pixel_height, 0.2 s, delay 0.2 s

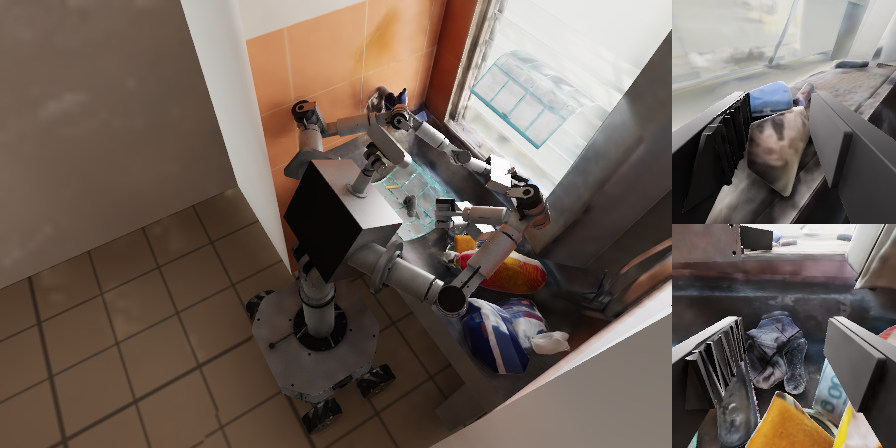R 550 1256 850, 73 53 44, 52 0 -86, 58. L 735 1277 1023, 93 28 -23, -21 -8 -97, 41. Camera 1440, 0 84 55, 100 0 0

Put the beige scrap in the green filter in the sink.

R488219184500500500499 L525185163500500500497
